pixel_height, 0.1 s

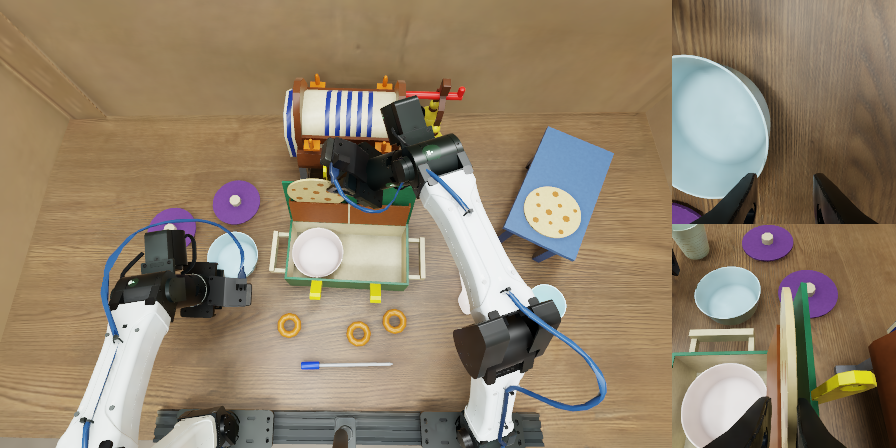R -24 620 292, -76 65 9, 10 -2 99, 13. L -269 762 127, 12 97 20, -1 20 -98, 28. Camera 869, -3 94 33, 100 3 0

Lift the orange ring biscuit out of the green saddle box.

R334184259501500501508 L216282113503501496499
